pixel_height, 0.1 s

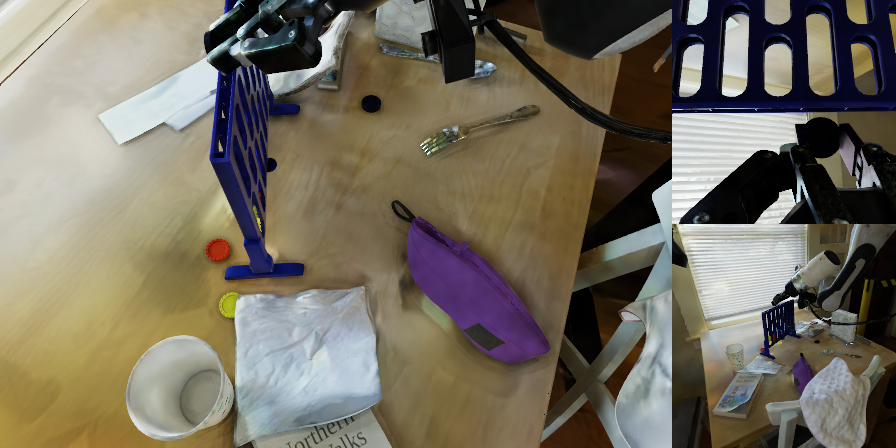R -91 259 298, -82 57 -4, 4 0 -100, 29. Camera 531, 0 89 45, 100 0 0

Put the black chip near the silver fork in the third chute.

R227050267500500499472
